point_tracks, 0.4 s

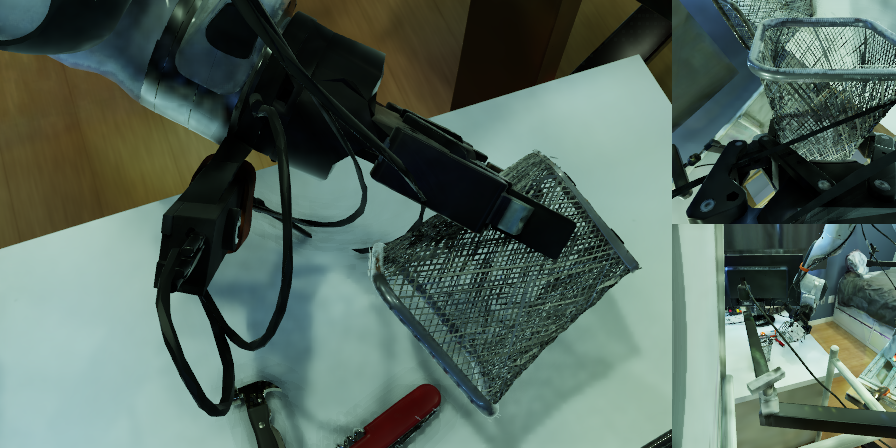R 113 -2 483, 89 45 8, 3 -22 97, 76. Camera 557, 0 -47 -88
0: (347.0, 117.2, 0.474)
1: (564.8, 241.2, 0.436)
2: (529.2, 202.2, 0.530)

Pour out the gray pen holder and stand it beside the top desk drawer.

0: (372.0, 103.6, 0.475)
1: (580.4, 228.3, 0.444)
2: (566.1, 189.2, 0.510)
